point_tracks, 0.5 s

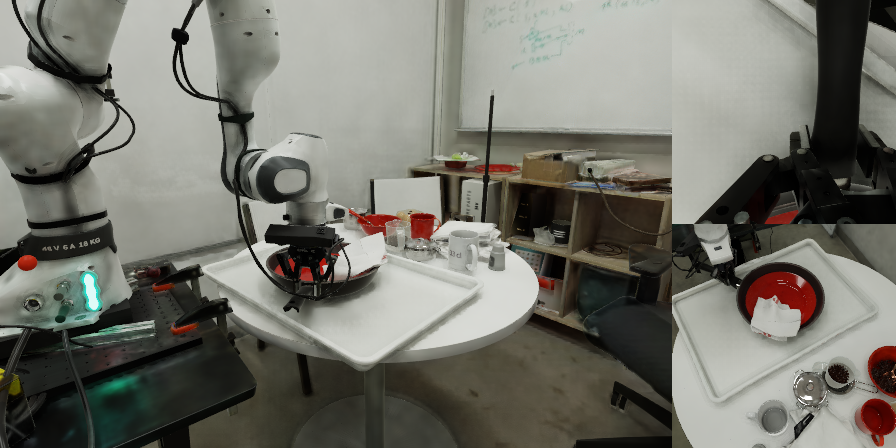R -64 151 866, -2 96 27, -98 -7 18, 36. Camera 450, -3 -96 -28
0: (307.1, 240.7, 0.833)
1: (319.5, 293.3, 0.861)
2: (295.3, 290.8, 0.871)

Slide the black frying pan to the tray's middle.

0: (272.9, 230.0, 0.896)
1: (279.7, 279.0, 0.924)
2: (273.4, 277.1, 0.936)
